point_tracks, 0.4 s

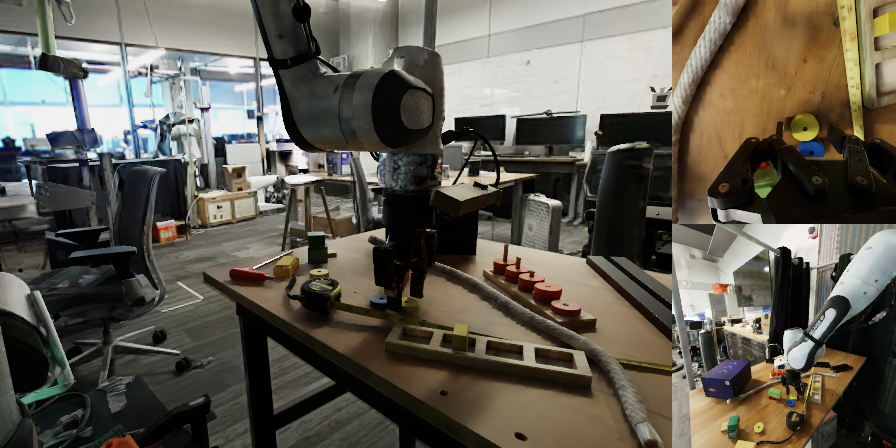R 105 112 612, 2 98 21, -64 18 -75, 55. Camera 257, -3 -98 -21
0: (407.7, 220.6, 0.587)
1: (419.1, 291.9, 0.640)
2: (393.0, 308.0, 0.584)

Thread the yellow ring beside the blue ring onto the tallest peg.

0: (407.6, 221.1, 0.586)
1: (411.0, 297.8, 0.620)
2: (402.9, 302.7, 0.603)
